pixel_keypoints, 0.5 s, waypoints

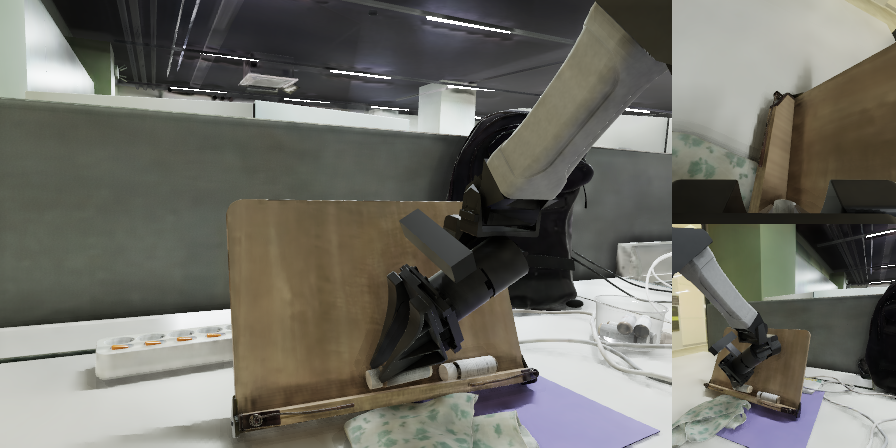R 56 168 518, -84 54 -12, -42 -48 77, 16. Camera 281, 3 -99 -10

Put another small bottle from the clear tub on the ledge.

R630627501559736491537690510
